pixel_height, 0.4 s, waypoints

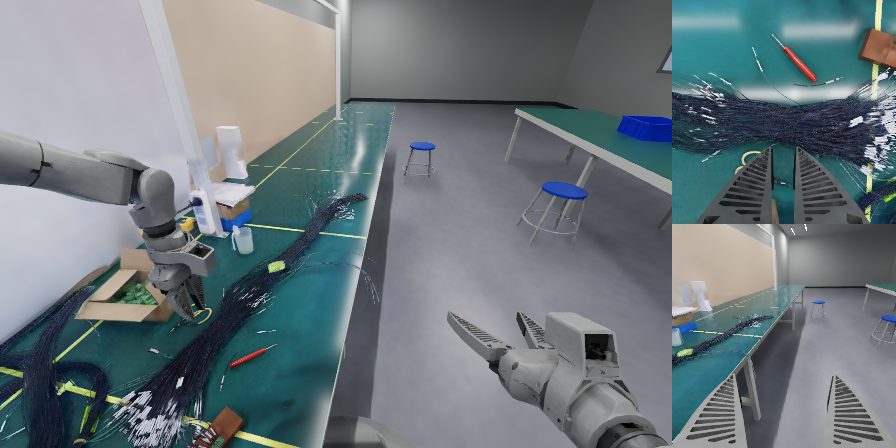R 273 411 333, -2 37 93, 100 3 1, 119. L -353 533 458, 0 100 0, -22 0 -98, 28. Base. Camera 639, 0 53 85, 100 1 0

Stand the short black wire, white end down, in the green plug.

R486318227500500500500 L201322105500549500501 B500500500
